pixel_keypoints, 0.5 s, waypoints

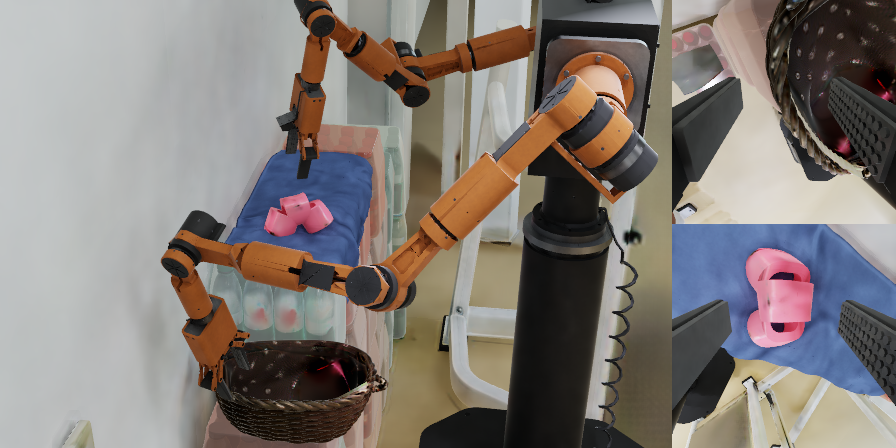R -78 -119 2095, -16 73 66, -31 -67 67, 68. L -177 272 1848, 20 65 73, 45 -72 52, 56. Camera 1264, 0 -88 -47

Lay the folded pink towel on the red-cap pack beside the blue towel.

R469346505467438505456399503 L379674500410705501387761499
